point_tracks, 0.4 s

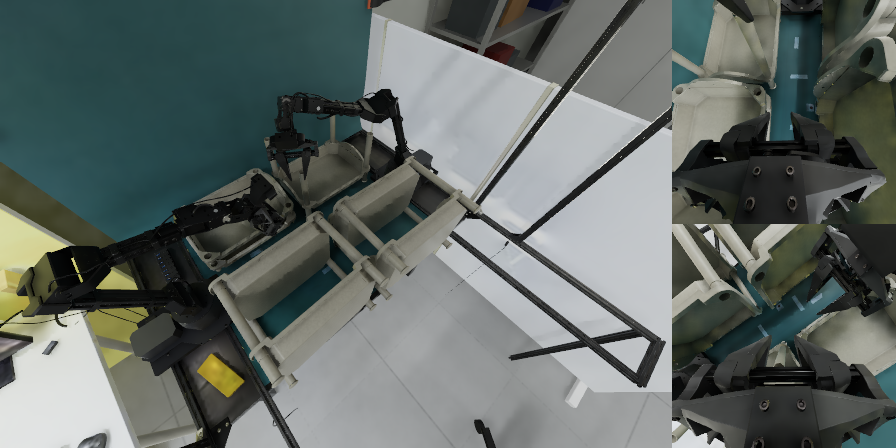R -120 -149 783, 8 87 49, -100 10 -2, 36. L -189 -28 815, 44 0 90, 69 64 -34, 37. Camera 867, 0 -56 -83
0: (291.3, 136.7, 0.724)
1: (306.6, 175.6, 0.784)
2: (288.7, 177.3, 0.783)
10: (250.4, 214.4, 0.707)
11: (283.3, 221.0, 0.805)
12: (272.7, 210.1, 0.824)

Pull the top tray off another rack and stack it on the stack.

0: (311.3, 136.7, 0.704)
1: (329.5, 176.7, 0.748)
2: (309.8, 179.3, 0.760)
10: (261.8, 198.9, 0.699)
11: (297.4, 208.8, 0.785)
12: (285.7, 199.4, 0.814)
